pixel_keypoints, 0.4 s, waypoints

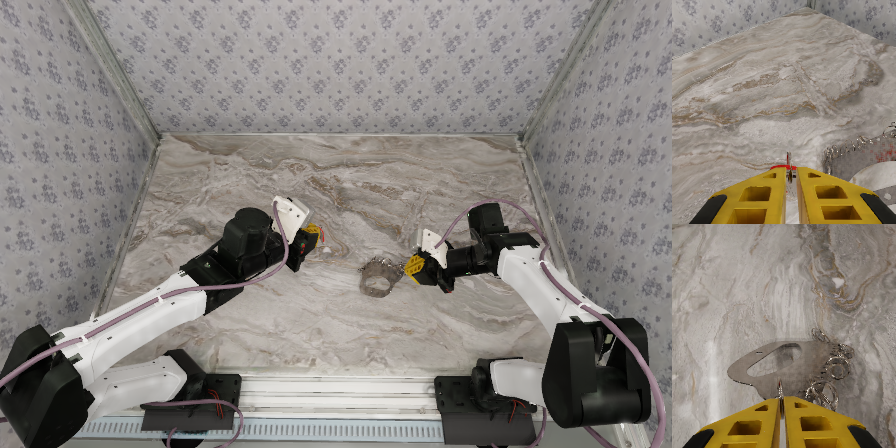R 157 100 812, -79 22 57, 20 -80 57, 2. L -45 12 776, 66 -31 68, 71 56 -43, 3. Camera 871, 0 -53 -85

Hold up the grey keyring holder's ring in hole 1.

R609556489550544467552535461 L441538502489511504483503500
